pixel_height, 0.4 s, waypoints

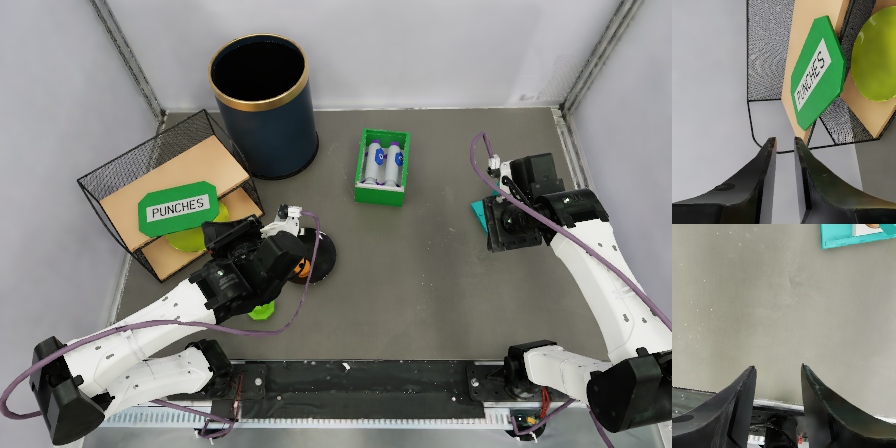R 297 787 392, -7 90 42, 99 0 16, 37. L -249 711 390, -45 21 87, 25 96 -11, 16. Camera 965, -3 87 48, 100 3 0

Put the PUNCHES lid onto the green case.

R500241178 L222236176511486529507
